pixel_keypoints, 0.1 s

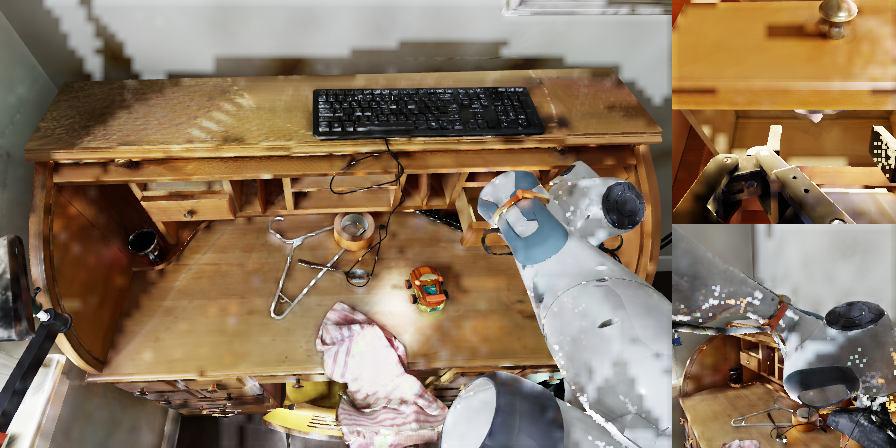R 407 -40 845, 2 -4 100, -100 2 2, 67. Camera 1082, 0 -57 -82

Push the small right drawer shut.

R710479453698478460662479459
